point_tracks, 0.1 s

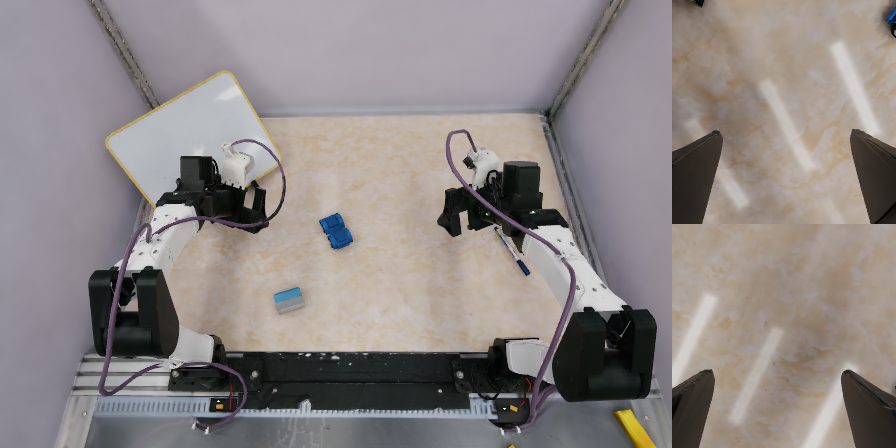R 277 -26 947, -39 -25 89, 90 -31 31, 95. L -208 -20 999, 43 -10 90, 88 29 -38, 93. Camera 960, -4 -49 -87
0: (498.5, 225.7, 0.841)
1: (438.3, 220.1, 0.929)
2: (479.6, 204.6, 0.965)
10: (213.3, 219.9, 0.892)
11: (267.6, 222.2, 0.978)
12: (229.6, 208.8, 1.021)

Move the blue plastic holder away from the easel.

0: (475.8, 221.3, 0.847)
1: (419.7, 219.9, 0.941)
2: (462.0, 204.8, 0.974)
10: (215.2, 221.8, 0.896)
11: (263.4, 215.2, 0.994)
12: (224.5, 207.9, 1.021)
